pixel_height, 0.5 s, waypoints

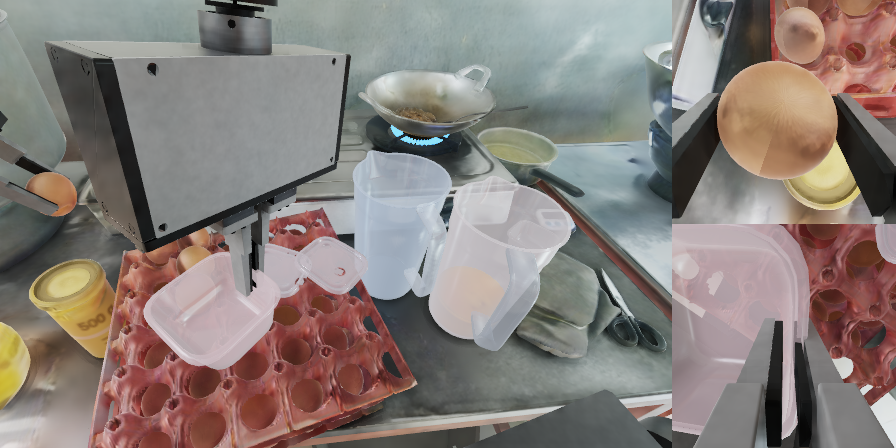R -67 203 164, -10 98 -15, 59 18 78, 4. L -316 212 290, 48 85 23, 31 8 -95, 41. Base. Head -18 42. Camera 462, 1 66 75, 100 -1 0

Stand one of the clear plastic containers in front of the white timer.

R374187312500524501496 L076146236504508538496 B500500500 E501500
